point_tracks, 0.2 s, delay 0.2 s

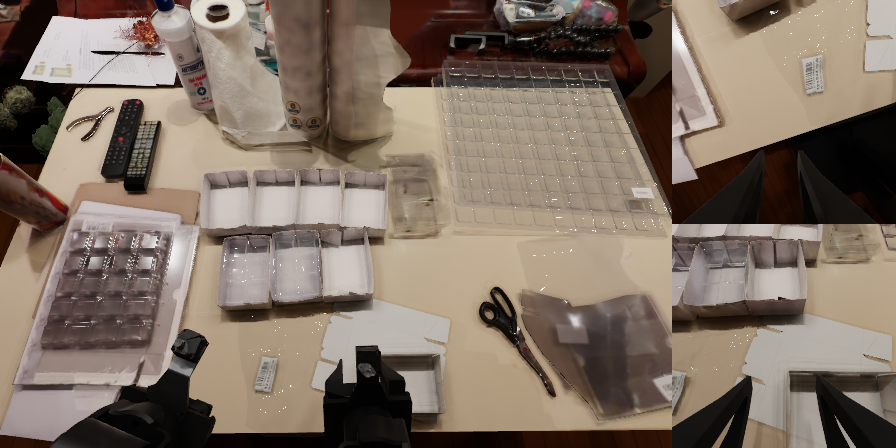R 35 200 508, -3 -35 94, 100 -3 1, 51. L -176 232 455, 7 22 97, 94 30 -14, 26. Camera 635, 1 -45 -90
0: (370.9, 447.0, 0.396)
1: (335.5, 368.8, 0.508)
2: (386.2, 366.7, 0.509)
10: (136.5, 446.3, 0.338)
11: (211.6, 417.2, 0.451)
12: (178.5, 403.4, 0.458)

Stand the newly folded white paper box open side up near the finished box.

0: (373.6, 451.2, 0.397)
1: (338.1, 372.5, 0.510)
2: (389.6, 371.5, 0.511)
10: (136.6, 446.2, 0.338)
11: (211.8, 417.4, 0.451)
12: (178.3, 403.4, 0.458)
